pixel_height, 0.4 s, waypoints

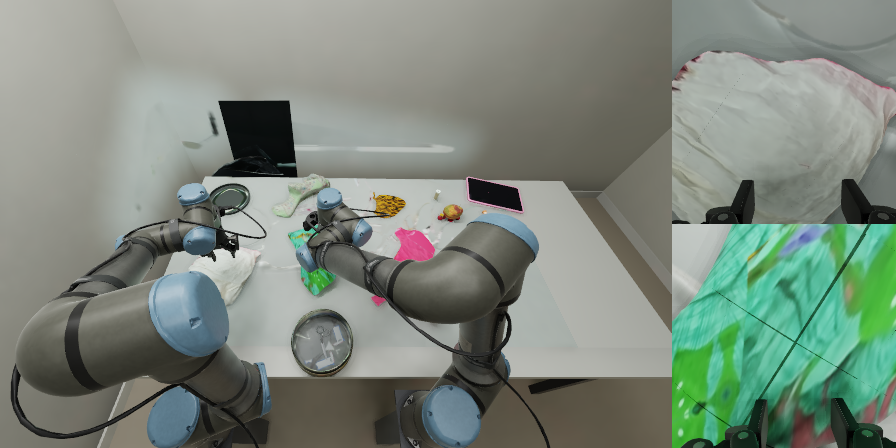R -6 917 568, 0 100 0, 63 0 77, 45. L -380 869 531, 0 100 0, 97 0 25, 60. Camera 976, 1 79 62, 100 -2 0

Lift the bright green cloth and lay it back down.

R330256055500500500458 L224256106500500500499
